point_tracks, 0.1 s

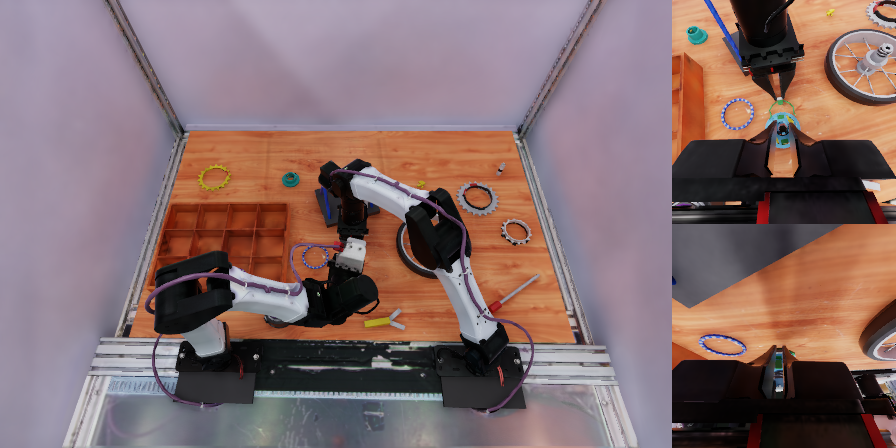R 43 63 1020, 4 58 81, 99 5 -9, 11. L 32 110 944, 22 -55 81, 97 23 -11, 20. Camera 936, -2 -51 -86
0: (351.6, 221.4, 0.923)
1: (346.1, 247.0, 1.022)
2: (357.5, 247.7, 1.019)
10: (338.6, 302.1, 0.847)
11: (356.8, 269.8, 0.942)
12: (341.1, 266.0, 0.946)

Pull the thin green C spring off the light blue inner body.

0: (352.3, 221.5, 0.922)
1: (348.5, 247.3, 1.020)
2: (355.9, 247.9, 1.019)
10: (338.9, 302.2, 0.847)
11: (354.2, 269.6, 0.943)
12: (346.5, 267.7, 0.945)
